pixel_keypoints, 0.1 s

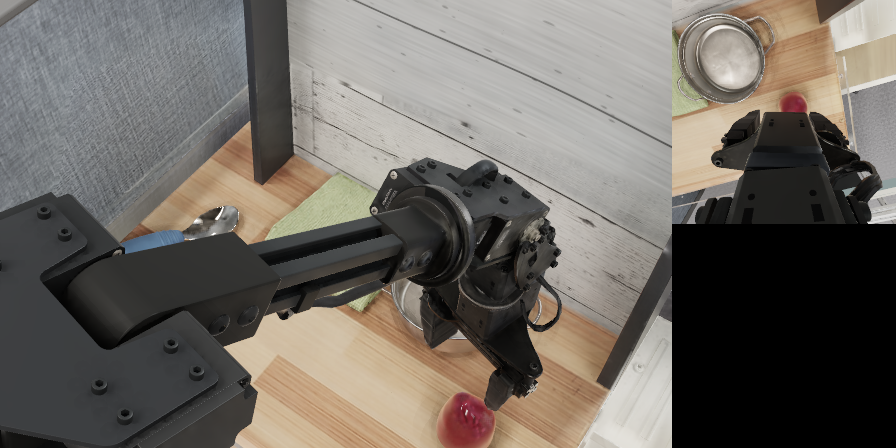R 90 91 595, 0 61 79, 61 63 -49, 50. Camera 612, 0 -60 -80

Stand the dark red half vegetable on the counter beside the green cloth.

R665599503597692502682797507
